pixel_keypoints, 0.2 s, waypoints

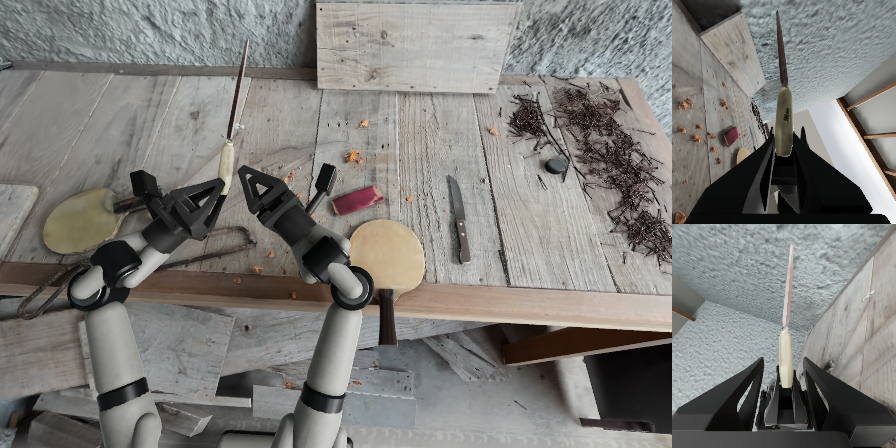R -140 -76 549, -68 -71 15, 5 16 99, 48. L -191 -61 553, 73 -67 10, -1 -16 -99, 22. Base. Camera 624, -2 -48 -88

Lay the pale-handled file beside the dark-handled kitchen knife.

R462509501406421494420440504 L330518497382441509388447483 B500500500
